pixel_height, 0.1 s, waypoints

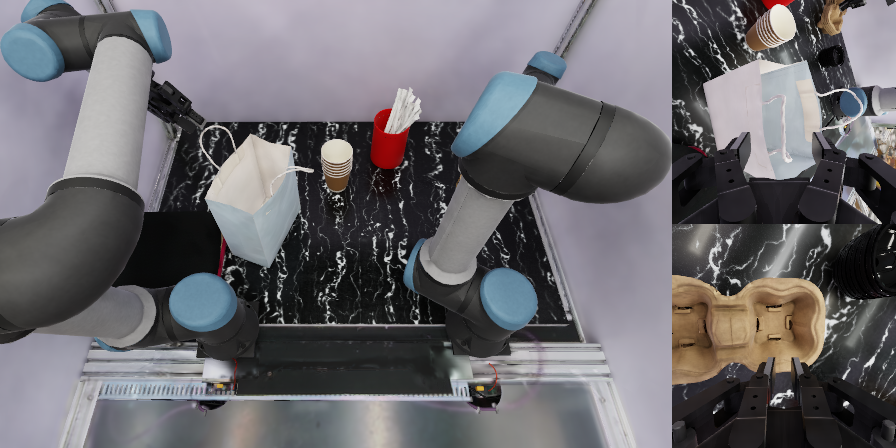R 405 812 691, -21 97 -13, -83 -24 -50, 16. L -303 572 591, 67 73 -15, 63 -66 -41, 55. Camera 941, 0 86 52, 100 0 0

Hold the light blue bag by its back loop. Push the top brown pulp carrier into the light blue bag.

R482180084500500500499 L202130353501500501460
